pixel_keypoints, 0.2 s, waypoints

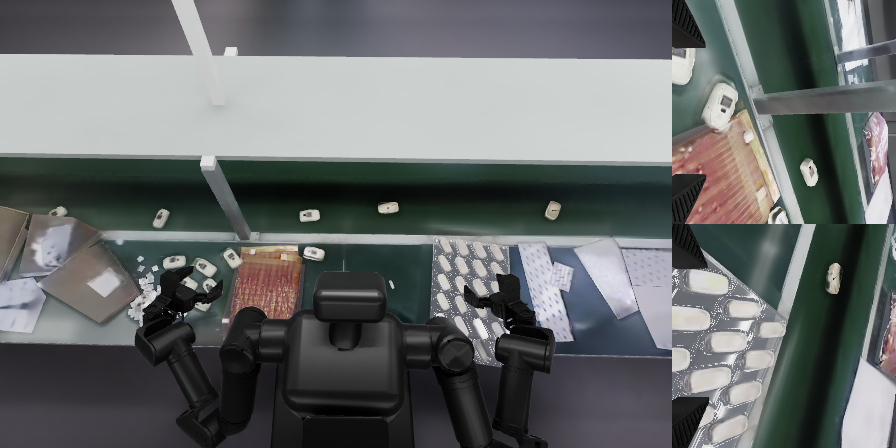R 469 185 1284, -21 -33 92, 94 -32 10, 108. L -420 164 1306, 33 -41 85, 91 38 -18, 108. Camera 1363, -1 -45 -89

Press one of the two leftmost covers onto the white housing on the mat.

R654614506616601508651581508
